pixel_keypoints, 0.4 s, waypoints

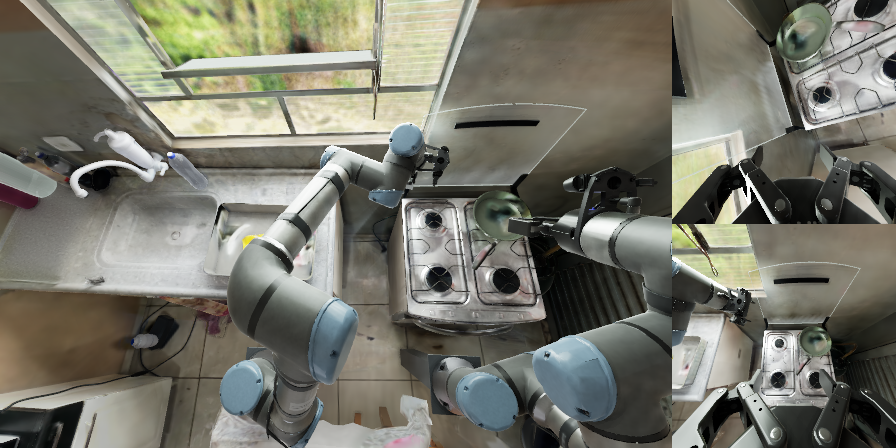R 412 -5 559, 8 -14 99, 100 1 -8, 87. L 268 -184 895, 35 3 94, -25 97 7, 88. Camera 1083, -8 -37 -93

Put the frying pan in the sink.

L622458562612485558631446546
